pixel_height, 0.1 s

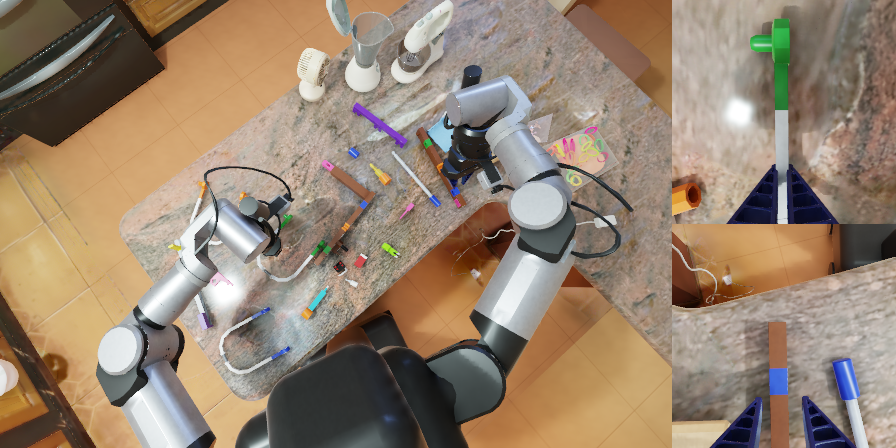R 330 887 261, 19 91 -38, -90 0 -44, 27. L -179 913 116, 7 99 9, 78 0 -63, 8. Camera 960, 0 99 17, 100 0 0

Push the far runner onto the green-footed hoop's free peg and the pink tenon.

R459184072500500500501 L270240047500501500492
